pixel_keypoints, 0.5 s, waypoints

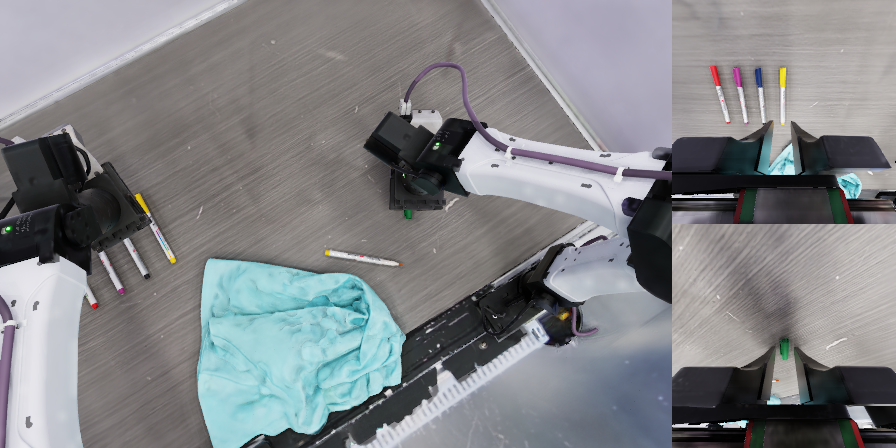R 129 -37 756, 0 0 100, 100 -1 0, 32. L -313 -6 650, -24 -19 95, 84 -52 11, 29. Camera 752, 0 -19 -98

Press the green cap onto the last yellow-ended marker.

R587461494568468495579468495 L313529518354503519325509523
